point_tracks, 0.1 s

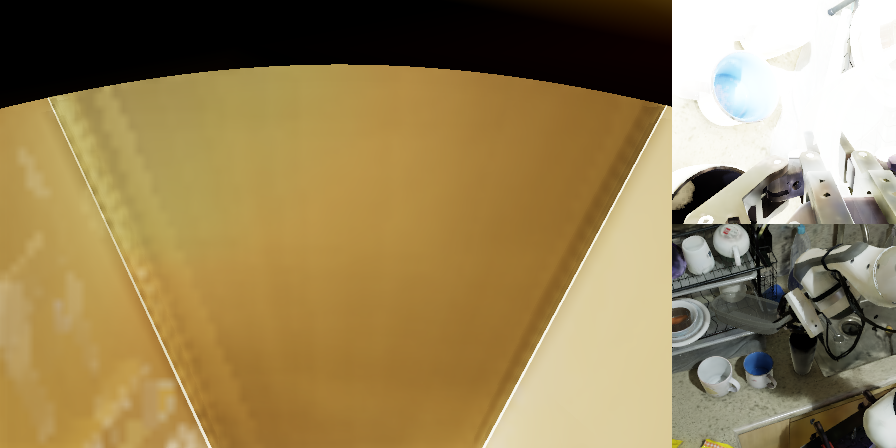R -54 376 1308, -38 92 5, -81 -30 -50, 17. Camera 1510, 0 -77 -64
0: (333.4, 309.5, 1.302)
1: (323.7, 345.5, 1.318)
2: (313.8, 343.6, 1.299)

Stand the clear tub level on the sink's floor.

0: (327.9, 299.2, 1.327)
1: (320.8, 336.2, 1.331)
2: (316.0, 336.0, 1.318)
